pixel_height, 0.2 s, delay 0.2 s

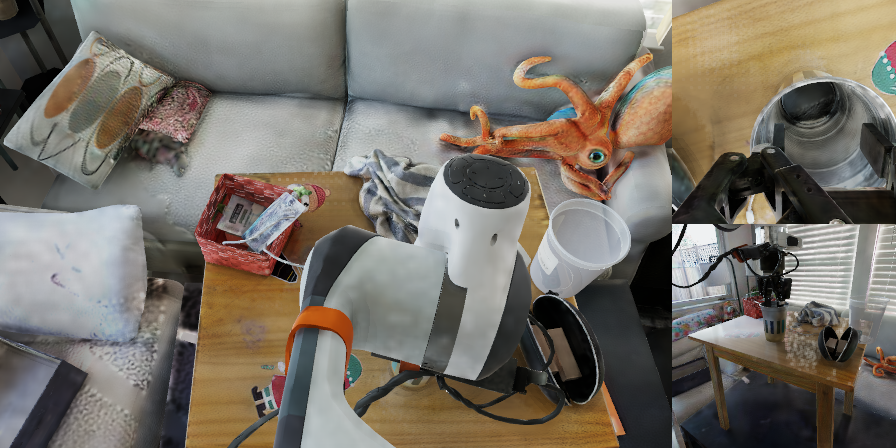R 124 687 258, 0 100 -2, -96 0 27, 59. Camera 800, 1 84 54, 100 -1 0

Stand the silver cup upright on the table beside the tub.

R423342109502500500501
